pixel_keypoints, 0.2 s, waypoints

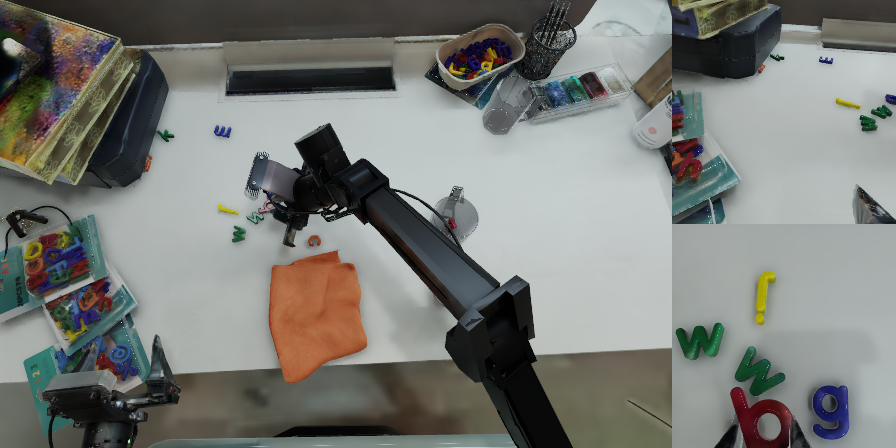R -112 -32 772, -68 14 72, 19 -91 36, 23. L -302 177 616, -9 -83 55, 99 -10 1, 88. Camera 755, 0 -37 -93

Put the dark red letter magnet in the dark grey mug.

R481453496435486497440459494 L274822500
